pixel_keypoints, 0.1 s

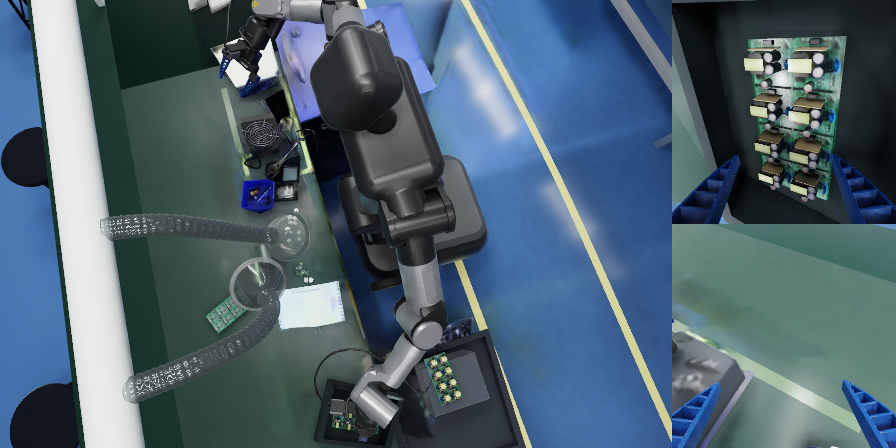R -373 -503 1363, -56 70 44, -72 -68 15, 102. L 87 637 1230, -5 59 81, 12 -80 59, 77. Camera 1385, 0 -23 -97

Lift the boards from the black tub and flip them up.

L532784486529767490526823484
